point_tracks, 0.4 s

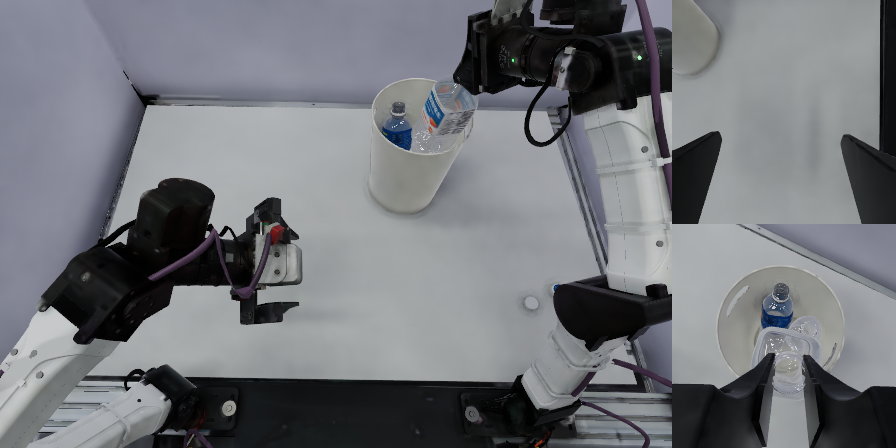R 199 -233 587, -37 -44 82, 90 -39 19, 23. L -64 66 563, 84 9 54, 6 97 -24, 93. Camera 799, 1 -47 -88
0: (527.6, 82.0, 0.489)
1: (454.8, 75.4, 0.583)
2: (478.2, 66.5, 0.592)
10: (208.4, 267.0, 0.498)
11: (293.3, 309.0, 0.549)
12: (291.1, 231.5, 0.576)

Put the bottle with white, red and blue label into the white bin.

0: (493.4, 95.7, 0.546)
1: (434.5, 96.1, 0.648)
2: (454.3, 88.4, 0.656)
10: (208.3, 267.3, 0.498)
11: (293.1, 309.3, 0.549)
12: (291.0, 231.7, 0.577)
